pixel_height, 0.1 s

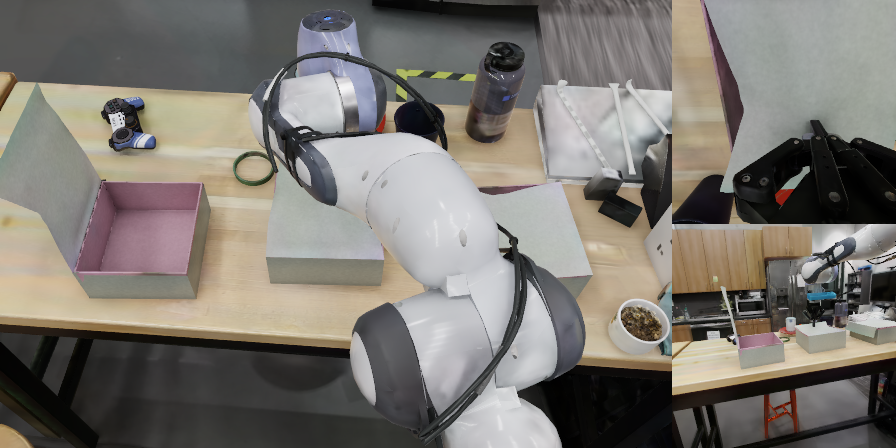R -13 838 693, -1 100 -1, -100 -1 7, 0. Camera 941, 0 81 58, 100 0 0

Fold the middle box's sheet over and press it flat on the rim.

R328181098501498499501
